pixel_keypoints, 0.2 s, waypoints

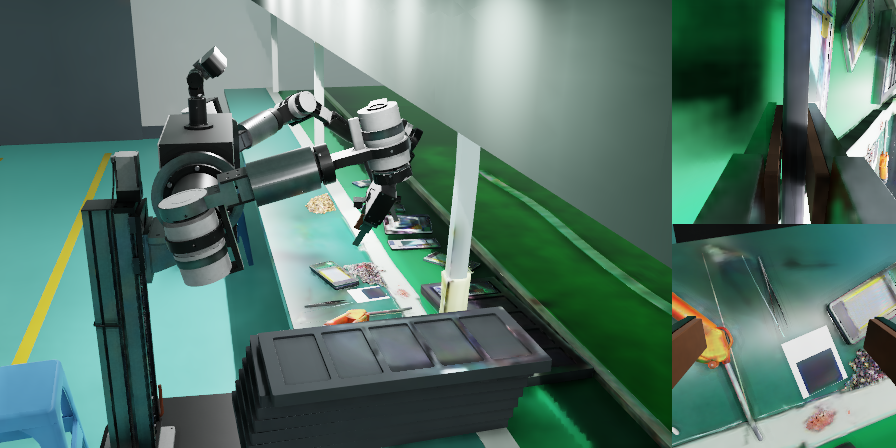R 57 23 1872, -44 77 46, 7 -49 87, 74. L 203 -14 2513, 32 79 -52, 11 -57 -81, 8. Camera 878, 0 -94 -34

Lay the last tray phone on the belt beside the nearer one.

R544458500521527500523500500 L546455500559493502558498499
